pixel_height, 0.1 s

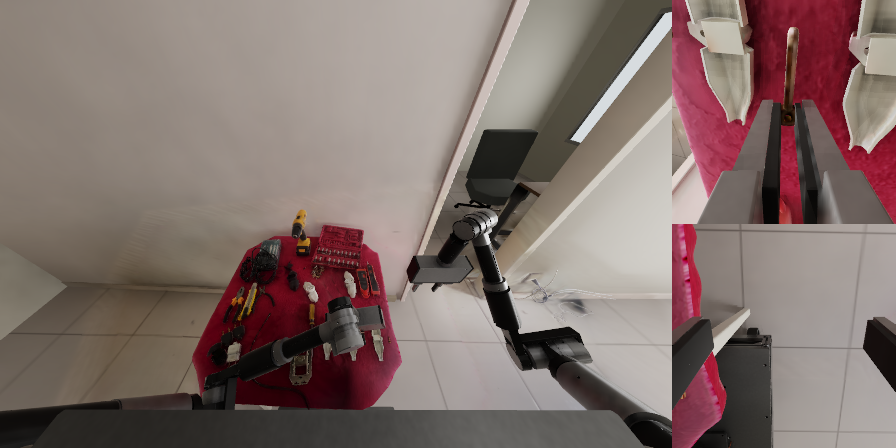R 301 577 356, 0 100 9, 100 0 0, 59. L 89 658 262, 28 93 22, -96 29 -1, 5. Base. Camera 718, 0 63 77, 100 0 0

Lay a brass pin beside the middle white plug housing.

R424289142500500500501 L364328059500500499495 B500500500
